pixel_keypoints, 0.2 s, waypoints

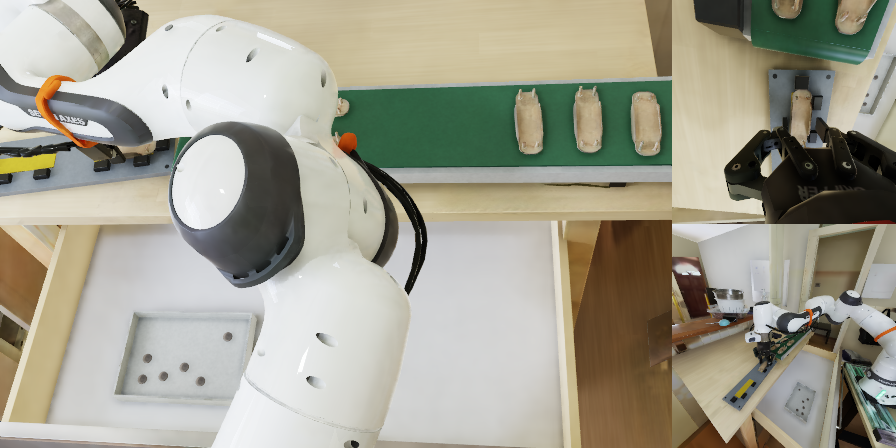R -316 -117 1090, 17 49 85, 3 86 -50, 48. Camera 848, -17 -49 -85

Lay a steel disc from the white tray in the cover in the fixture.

R229271451274329455268384455
